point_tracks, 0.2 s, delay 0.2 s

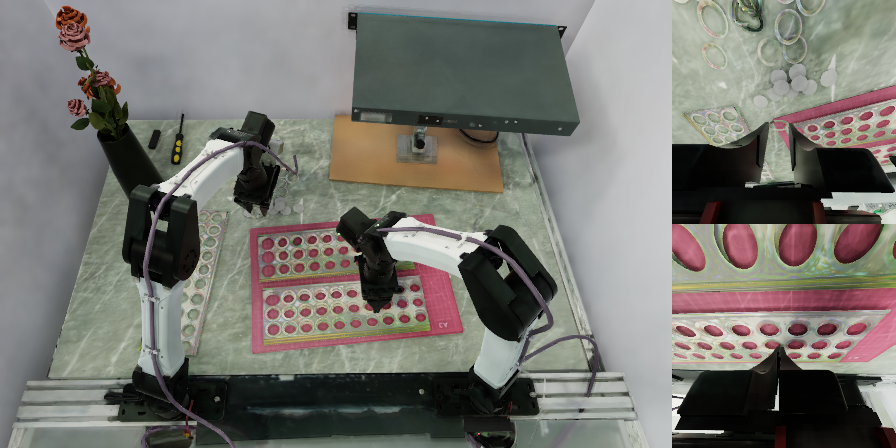R 87 174 984, -1 52 86, 100 -7 6, 0. L -181 -38 1063, 4 29 96, 97 21 -11, 31. Camera 949, 1 -52 -85
0: (382.0, 282.0, 0.881)
1: (371.8, 304.9, 0.983)
2: (381.0, 304.1, 0.984)
10: (246.4, 188.9, 0.948)
11: (268.7, 209.8, 1.060)
12: (248.1, 205.4, 1.066)

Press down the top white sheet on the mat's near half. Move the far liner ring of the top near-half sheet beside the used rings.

0: (383.6, 284.3, 0.882)
1: (374.0, 307.7, 0.984)
2: (383.2, 306.9, 0.985)
10: (242.3, 162.4, 0.976)
11: (264.0, 177.4, 1.093)
12: (248.0, 174.4, 1.096)
